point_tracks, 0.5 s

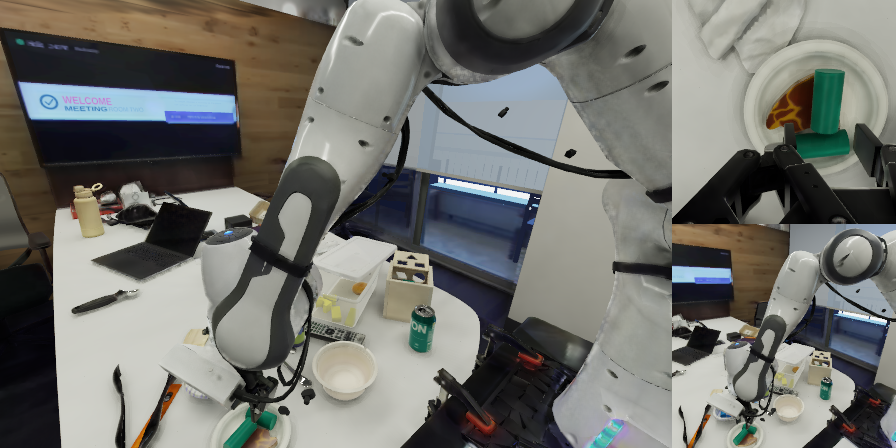R -166 339 547, -3 94 33, -88 -17 43, 47. Camera 609, 3 -94 -34
0: (240.7, 356.3, 0.507)
1: (260.1, 416.6, 0.532)
2: (232.6, 400.4, 0.561)

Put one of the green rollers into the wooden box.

0: (232.7, 372.4, 0.516)
1: (252.0, 431.0, 0.541)
2: (226.0, 413.3, 0.572)
